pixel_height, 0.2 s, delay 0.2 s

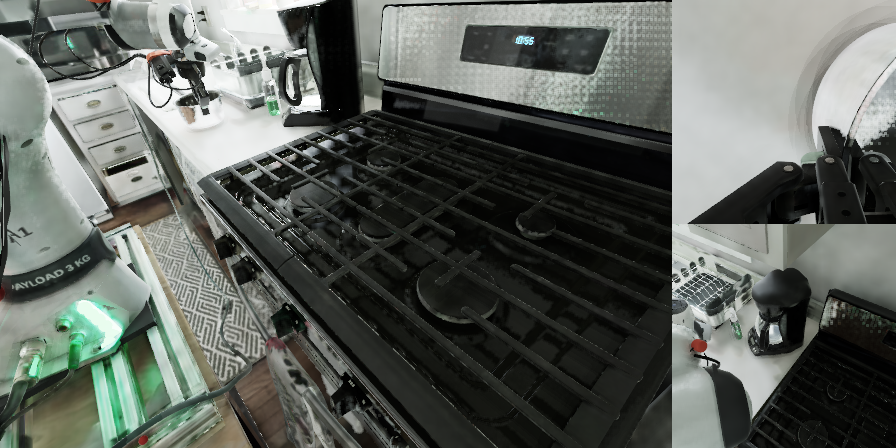R -452 298 1037, -15 97 21, -50 -26 83, 7. Camera 361, -7 61 79, 99 12 0

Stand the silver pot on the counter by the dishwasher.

R204111061501498499494
